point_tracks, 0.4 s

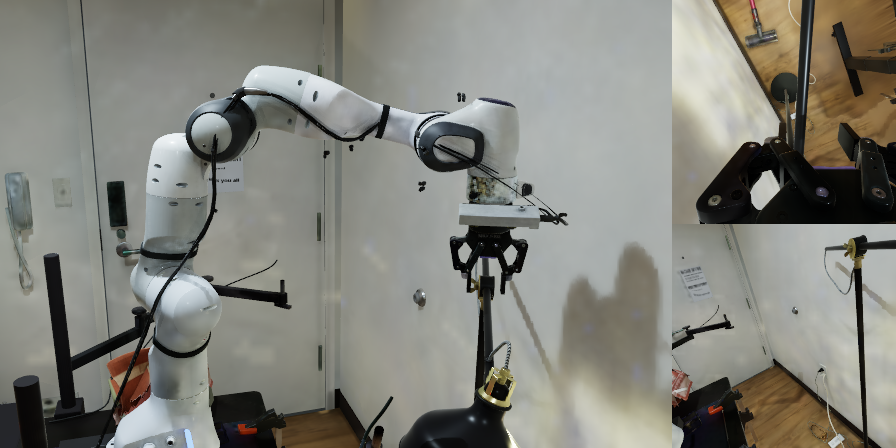R 280 120 1236, -1 97 25, -99 -5 16, 58. Camera 850, 0 -96 -26
0: (489.9, 226.0, 1.206)
1: (507.0, 289.3, 1.230)
2: (464.6, 286.6, 1.243)

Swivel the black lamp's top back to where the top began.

0: (491.9, 236.1, 1.216)
1: (509.0, 298.6, 1.241)
2: (466.8, 295.5, 1.255)
